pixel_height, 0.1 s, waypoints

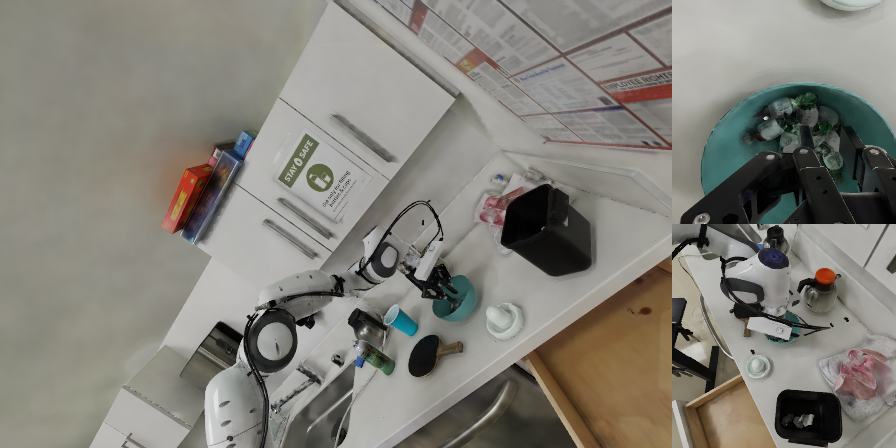R -45 506 862, -2 100 -2, -89 -3 -45, 26. Camera 597, -9 7 99, 59 81 0

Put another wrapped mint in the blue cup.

R454294088500500500501
